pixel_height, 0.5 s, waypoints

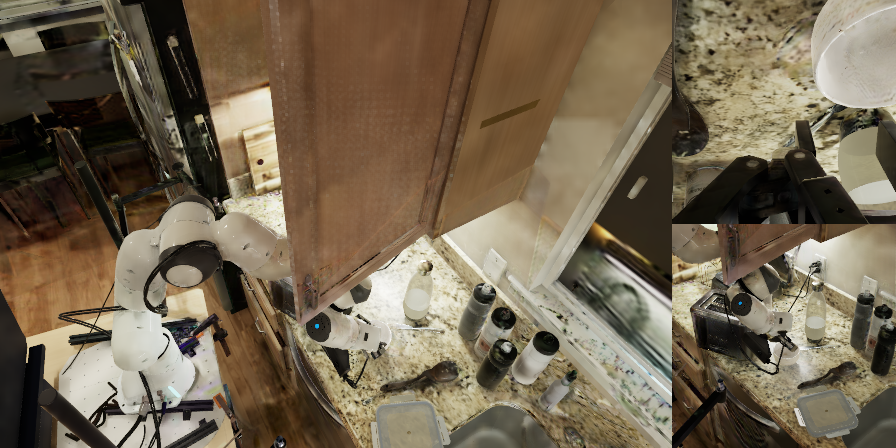R 130 1216 639, 50 81 32, -43 -9 90, 40. Camera 1340, 0 74 67, 100 0 0

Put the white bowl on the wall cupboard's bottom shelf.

R384348045499500501501
